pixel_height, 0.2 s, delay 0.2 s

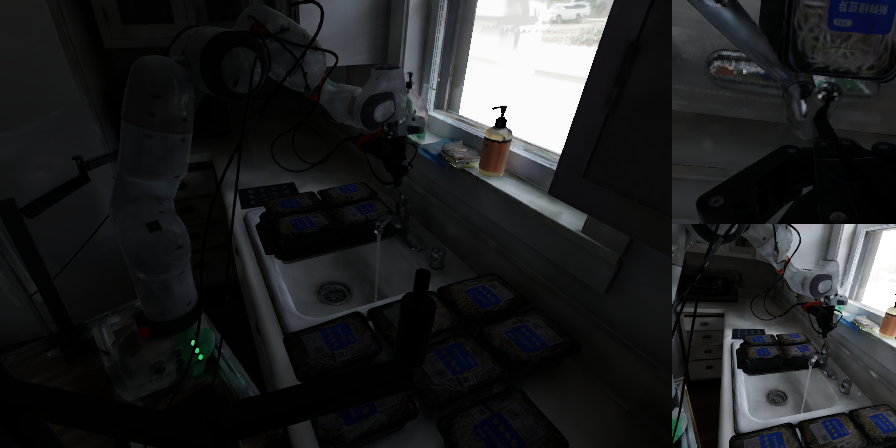R 188 483 1011, 19 97 12, -53 0 85, 0. Camera 673, 0 53 85, 100 0 0

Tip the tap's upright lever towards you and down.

R392187180501500499500
